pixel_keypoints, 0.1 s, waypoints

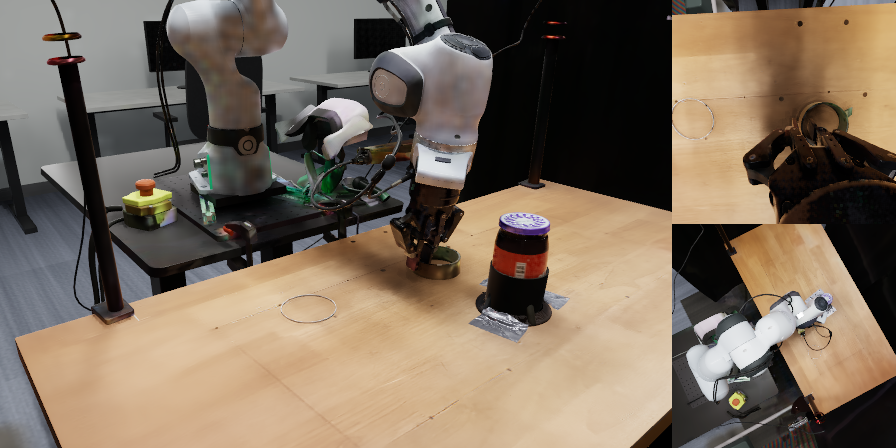R 133 59 892, -11 86 50, 83 -20 52, 24. Camera 399, 0 -93 -36

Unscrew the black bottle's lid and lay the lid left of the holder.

R600392469573501473601496468
